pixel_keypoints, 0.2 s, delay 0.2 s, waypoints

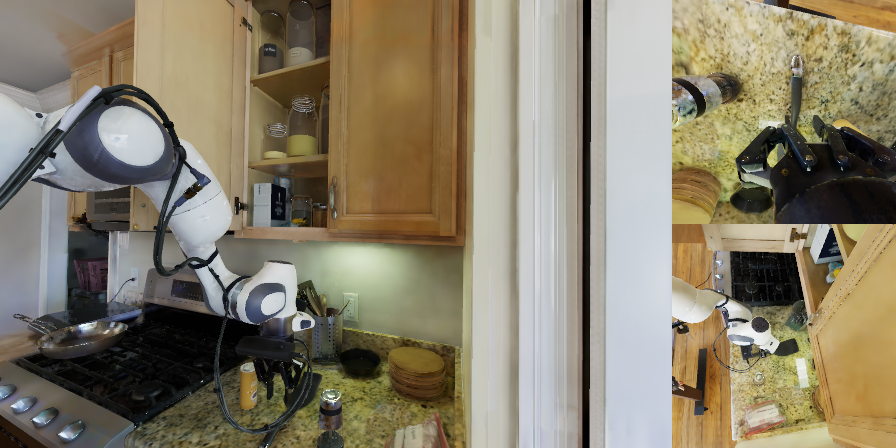R -146 440 692, -1 100 2, -96 -2 27, 46. Camera 519, 2 -100 1

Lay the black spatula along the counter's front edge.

R448710523459784516434776520
